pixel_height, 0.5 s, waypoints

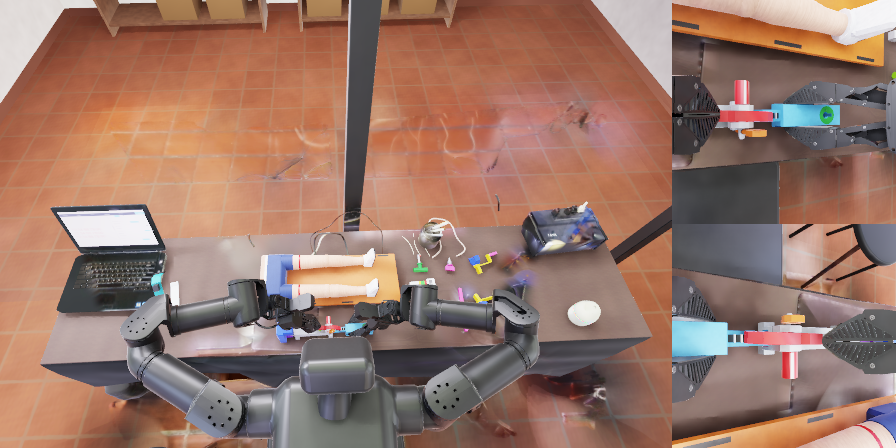R 58 1309 382, -55 84 -4, -6 1 100, 30. L -72 1260 377, 51 86 3, 6 0 -100, 0. Camera 1339, 0 84 54, 100 0 0

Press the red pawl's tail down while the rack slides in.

R351329028500500500489 L315327076499500501500
